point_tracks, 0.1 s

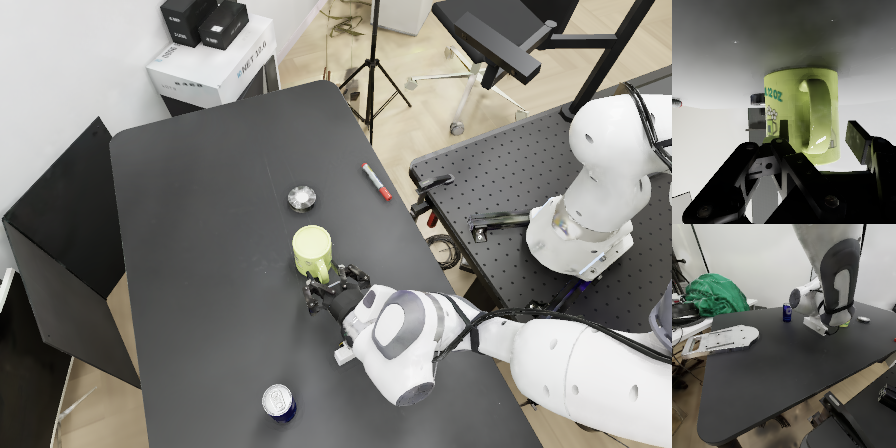R -32 101 913, -46 -48 75, -88 39 -28, 55. Camera 894, 0 -53 -85
0: (347.6, 305.1, 0.823)
1: (336.4, 263.5, 0.923)
2: (305.8, 278.0, 0.902)

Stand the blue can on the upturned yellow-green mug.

0: (357.0, 316.4, 0.793)
1: (344.6, 272.4, 0.894)
2: (313.1, 287.6, 0.873)
